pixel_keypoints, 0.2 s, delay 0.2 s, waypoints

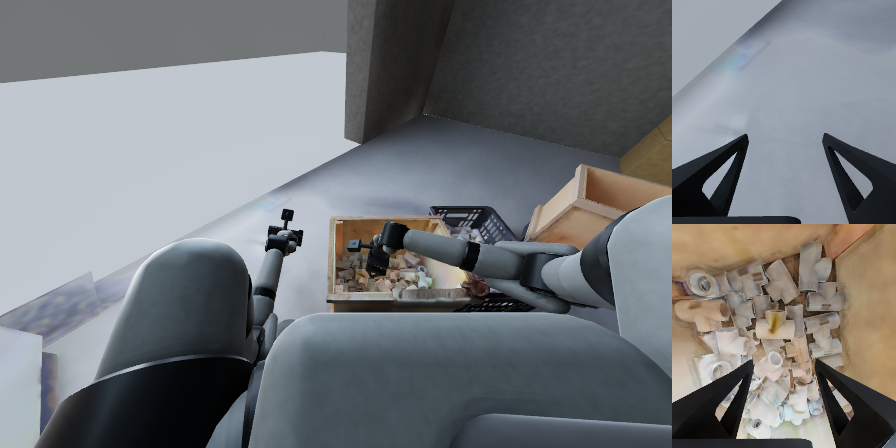R 138 155 693, -10 67 74, 25 -70 67, 75. L -209 43 814, -11 -10 99, 98 16 12, 89. Base. Camera 740, 0 -69 -72

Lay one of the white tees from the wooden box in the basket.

R542540503532583507536554497 L447522500465517500439512500 B500500501
